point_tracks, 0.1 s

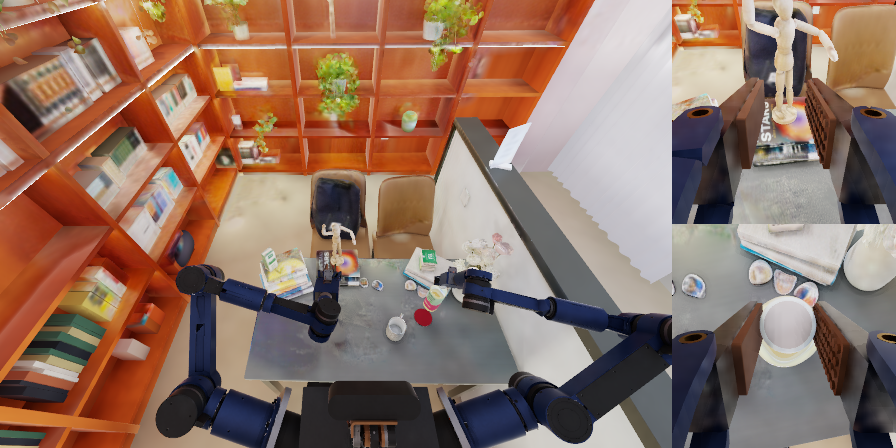R 417 232 1010, 10 29 95, 98 15 -15, 29. L -20 171 1011, 7 -37 93, 100 4 -6, 25. Camera 1256, -2 -66 -75
0: (453.6, 281.3, 0.896)
1: (436.9, 282.5, 1.014)
2: (450.0, 284.9, 1.007)
10: (327.6, 286.3, 0.900)
11: (336.5, 268.3, 1.010)
12: (325.0, 267.7, 1.013)

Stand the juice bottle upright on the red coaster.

0: (451.7, 283.3, 0.916)
1: (439.6, 284.8, 1.032)
2: (444.8, 285.8, 1.028)
10: (327.6, 286.4, 0.900)
11: (336.5, 268.3, 1.010)
12: (325.1, 267.7, 1.013)
